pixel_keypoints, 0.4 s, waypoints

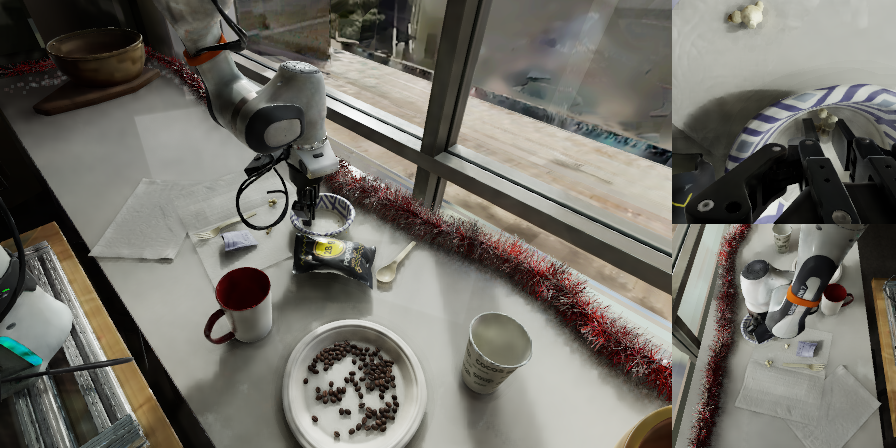R -63 -14 868, -1 74 67, 26 -65 72, 19. Camera 593, 1 -74 -67

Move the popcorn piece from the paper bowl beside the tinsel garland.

R471417485470489489475476484
